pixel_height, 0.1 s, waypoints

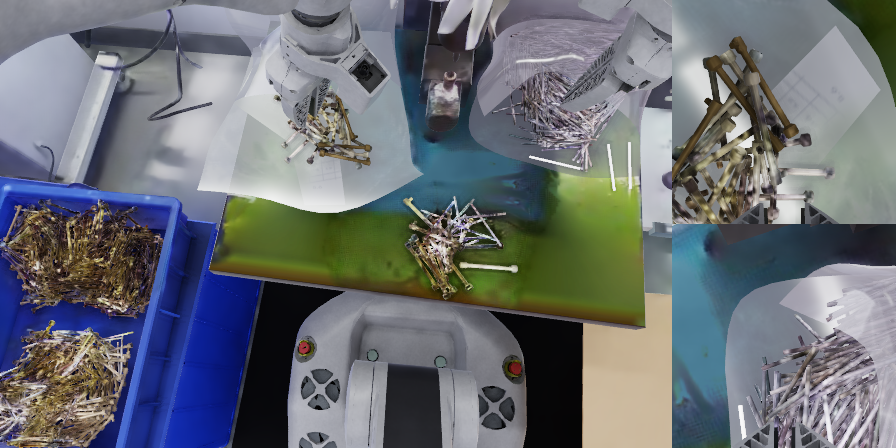R 274 625 375, -23 97 6, 45 6 89, 7. L -101 627 374, -19 98 7, -63 -7 -77, 18. Camera 734, -9 95 31, 100 9 0

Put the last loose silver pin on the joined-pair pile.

R575098106498503497499 L303106098501502500501
